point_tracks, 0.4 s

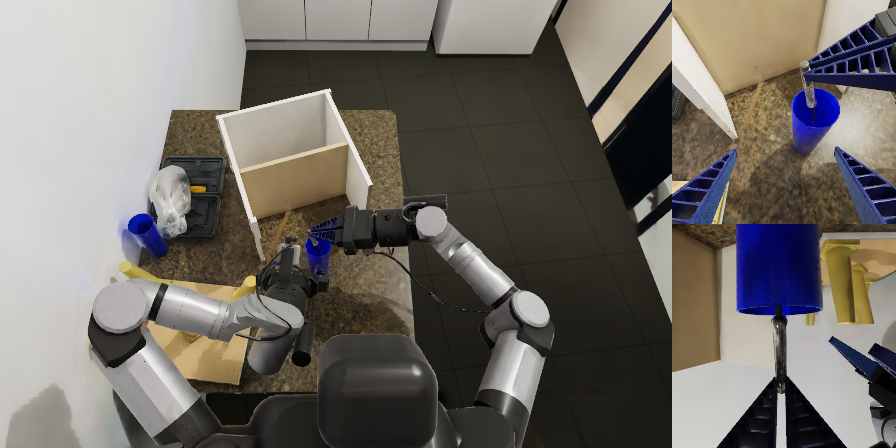R -56 21 1083, -94 8 32, -9 87 -48, 9. L -92 96 1071, 6 -42 90, 100 9 -2, 94. Camera 1172, 2 -49 -87
0: (360.9, 228.7, 1.044)
1: (313.4, 227.3, 1.090)
2: (312.0, 238.1, 1.076)
10: (289.2, 293.3, 0.962)
11: (321.0, 266.9, 1.069)
12: (272.9, 262.5, 1.072)

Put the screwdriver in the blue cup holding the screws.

0: (362.7, 238.6, 1.086)
1: (316.6, 238.5, 1.129)
2: (315.7, 245.6, 1.120)
10: (289.2, 293.2, 0.962)
11: (321.2, 266.8, 1.069)
12: (272.8, 262.5, 1.072)
